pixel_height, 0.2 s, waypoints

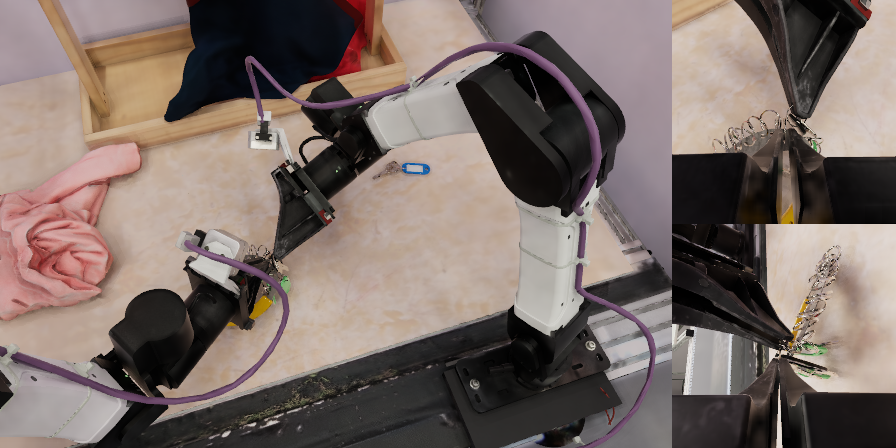R -83 629 347, -78 29 -56, -14 79 60, 1. L -109 634 321, 48 15 86, 87 0 -49, 6. Camera 724, -1 85 52, 100 1 0

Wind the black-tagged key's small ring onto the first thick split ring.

R280246094501500499499 L259265090500500500494
